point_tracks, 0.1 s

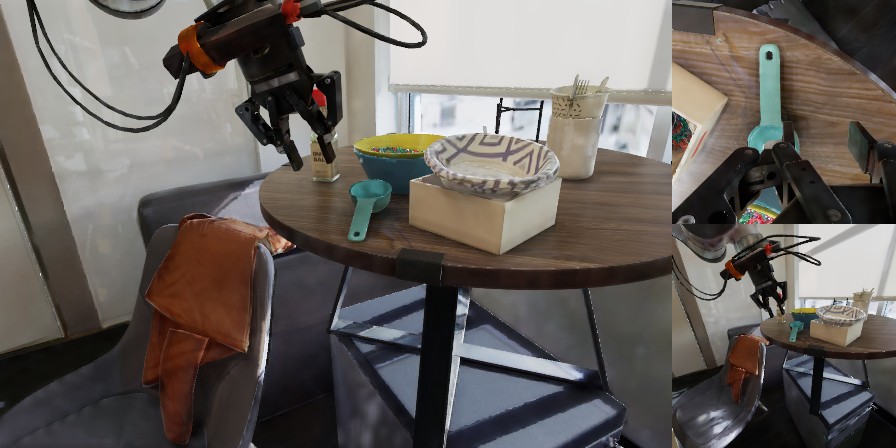R -31 -85 521, 34 83 44, -90 15 42, 46. Camera 209, -5 -93 -37
0: (273.8, 64.8, 0.467)
1: (334.8, 152.4, 0.507)
2: (290.6, 163.3, 0.534)

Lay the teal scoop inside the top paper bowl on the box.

0: (293.9, 64.7, 0.469)
1: (354.7, 150.6, 0.510)
2: (309.1, 162.4, 0.537)
